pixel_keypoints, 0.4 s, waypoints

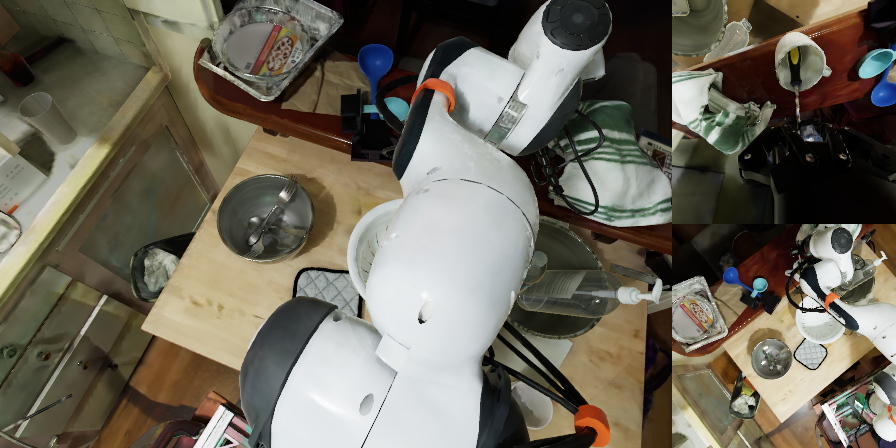R 322 -228 747, 20 -4 98, -80 -58 15, 43. Camera 897, 0 -43 -90

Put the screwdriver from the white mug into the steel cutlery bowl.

R681299534673330531663321524
